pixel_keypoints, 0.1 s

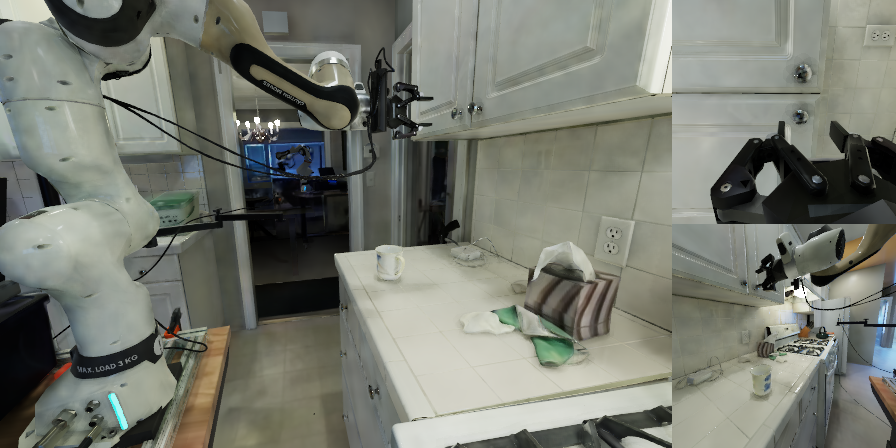R 246 -297 720, 99 -6 12, 3 98 21, 61. Camera 382, -4 -97 -22

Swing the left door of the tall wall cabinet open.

R550332503594304504592357506
